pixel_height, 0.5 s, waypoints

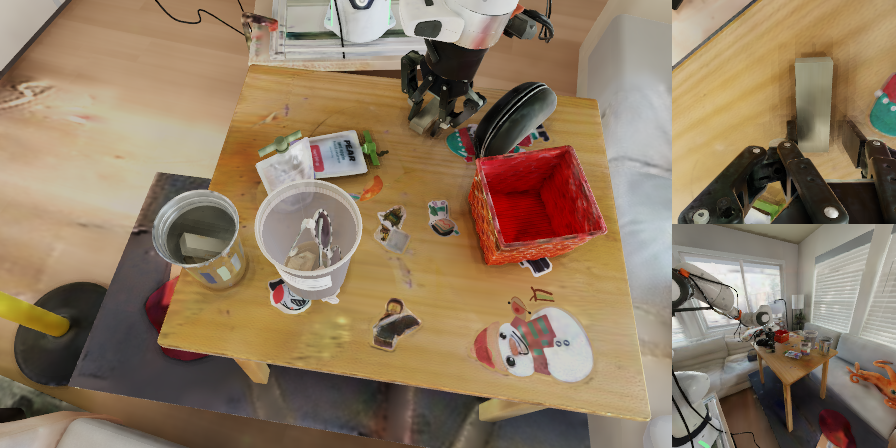R 140 541 466, -13 99 -3, 73 7 -68, 42. Camera 557, -1 89 46, 100 1 0

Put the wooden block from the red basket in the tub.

R422122021545503452499
